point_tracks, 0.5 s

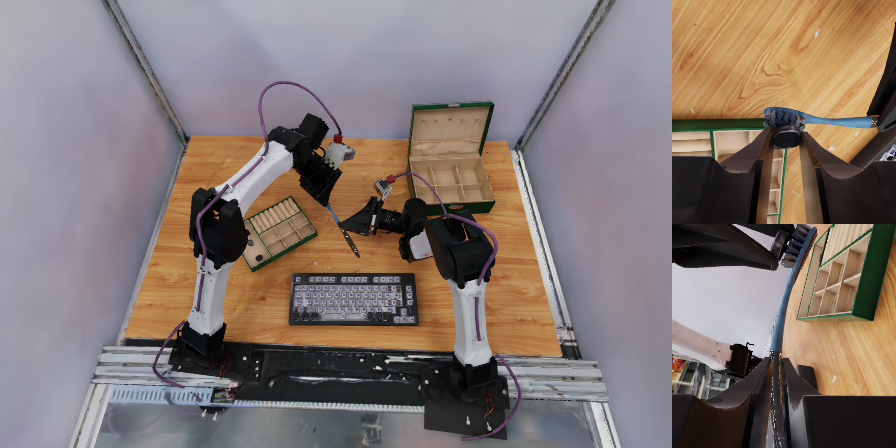R 22 -1 995, -97 -22 12, 7 21 98, 9. L -33 -69 1008, 45 36 82, 60 56 -58, 19. Camera 954, -3 -51 -86
0: (387.9, 233.7, 0.981)
1: (344.0, 222.5, 0.982)
2: (344.5, 224.7, 1.009)
10: (300.6, 178.7, 0.910)
11: (328.0, 202.7, 0.997)
12: (319.8, 195.3, 1.019)

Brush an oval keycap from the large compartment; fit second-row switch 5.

0: (387.7, 234.1, 0.981)
1: (344.0, 223.0, 0.986)
2: (344.3, 224.5, 1.006)
10: (301.4, 179.6, 0.910)
11: (327.9, 202.3, 0.998)
12: (323.7, 198.8, 1.010)
